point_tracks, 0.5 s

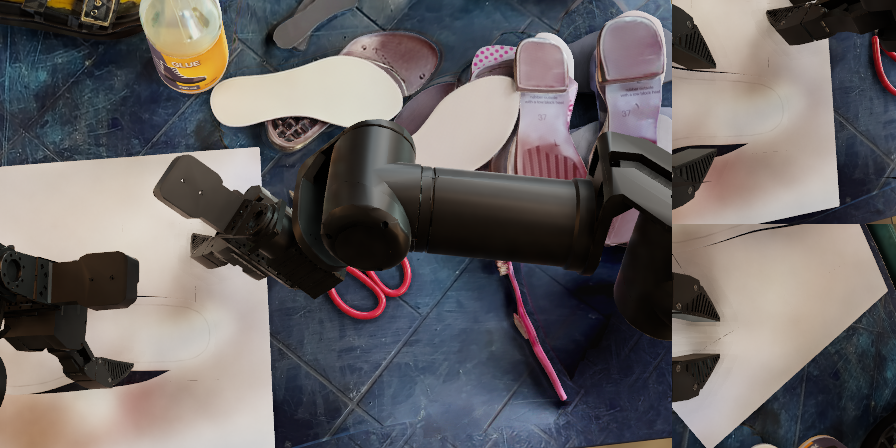R -142 5 1086, -43 -3 90, 51 -83 22, 31. L -233 115 1029, 29 24 93, 1 97 -25, 76. Camera 1071, 0 -25 -97
0: (248.9, 231.9, 0.977)
1: (200.9, 246.7, 1.080)
2: (224.6, 209.6, 1.091)
10: (62.7, 311.7, 0.917)
11: (121.5, 373.0, 1.016)
12: (126.0, 285.5, 1.041)

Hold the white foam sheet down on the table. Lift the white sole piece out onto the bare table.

0: (248.9, 231.8, 0.977)
1: (200.7, 246.9, 1.080)
2: (224.7, 209.3, 1.091)
10: (69.2, 320.9, 0.940)
11: (125.9, 383.2, 1.038)
12: (130.5, 291.2, 1.064)
